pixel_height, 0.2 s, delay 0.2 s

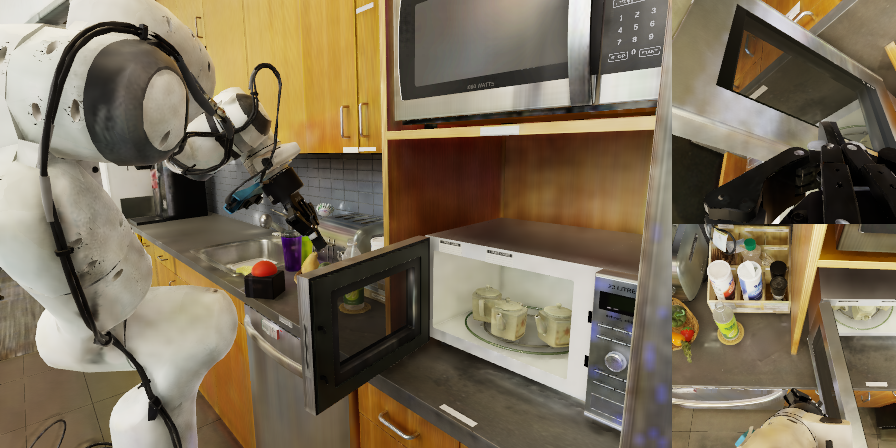R -41 201 845, 51 86 -7, 18 -2 98, 0. Camera 504, -1 19 98, 100 4 0

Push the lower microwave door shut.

R320259273497506498501
